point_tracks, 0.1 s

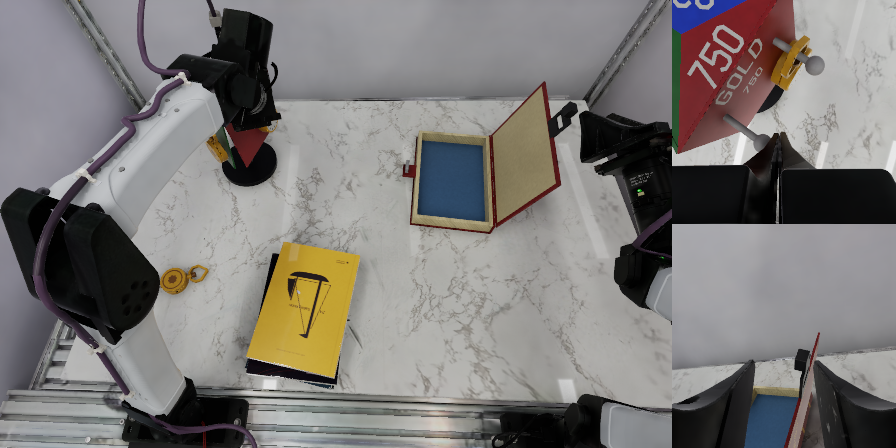R 392 -157 547, -9 -97 24, 96 -2 29, 47. L -143 -193 688, -11 -26 96, 98 -20 6, 0. Camera 704, -5 -48 -87
0: (627.0, 194.7, 0.518)
1: (586.8, 115.4, 0.537)
2: (620.9, 118.2, 0.557)
10: (251.2, 118.9, 0.573)
11: (263.4, 118.1, 0.688)
12: (252.7, 120.1, 0.687)

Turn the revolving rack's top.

0: (627.1, 194.7, 0.518)
1: (587.1, 115.4, 0.537)
2: (620.6, 118.2, 0.556)
10: (227.9, 125.4, 0.564)
11: (250.8, 125.8, 0.680)
12: (239.9, 126.8, 0.681)
